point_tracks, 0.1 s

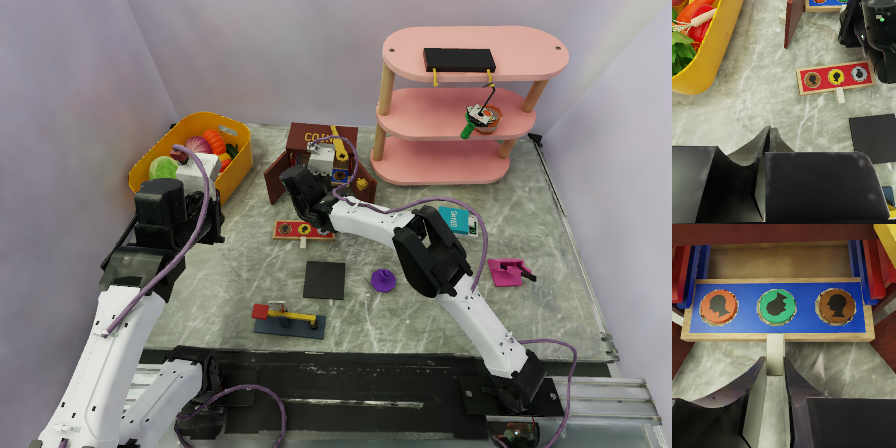R -45 -99 1015, 8 -53 84, 99 11 -2, 14. L -227 -15 742, 15 -43 89, 99 14 -9, 0. Camera 846, 1 -55 -83
0: (313.2, 209.1, 0.914)
1: (312.6, 185.9, 1.015)
2: (325.2, 187.2, 1.015)
10: (188.7, 246.4, 0.636)
11: (223.9, 217.1, 0.742)
12: (214.1, 215.6, 0.743)

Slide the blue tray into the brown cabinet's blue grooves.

0: (313.0, 211.2, 0.915)
1: (315.5, 186.2, 1.013)
2: (323.0, 186.8, 1.013)
10: (188.6, 246.5, 0.636)
11: (224.0, 217.1, 0.742)
12: (214.1, 215.6, 0.743)
